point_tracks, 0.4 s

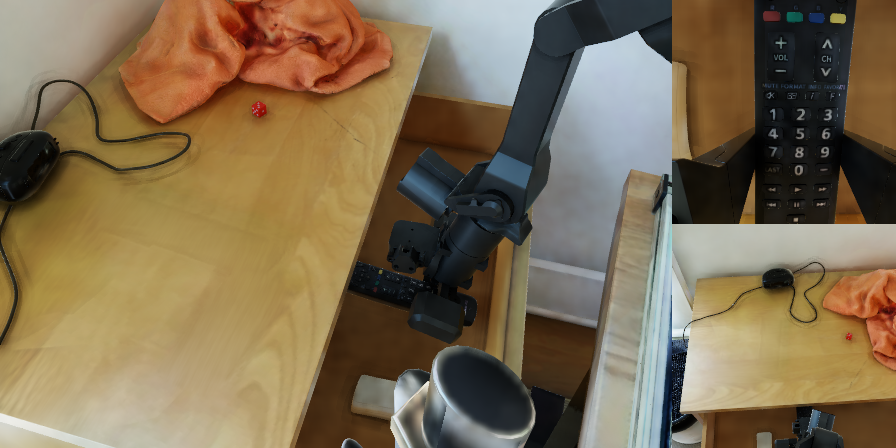R 120 104 797, -28 60 75, 27 -70 66, 45. Camera 503, 0 -69 -73
0: (463.2, 250.1, 0.707)
1: (420.1, 320.0, 0.775)
2: (428.4, 282.2, 0.818)

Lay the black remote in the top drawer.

0: (456.2, 259.5, 0.722)
1: (421.2, 325.5, 0.794)
2: (427.8, 295.1, 0.829)
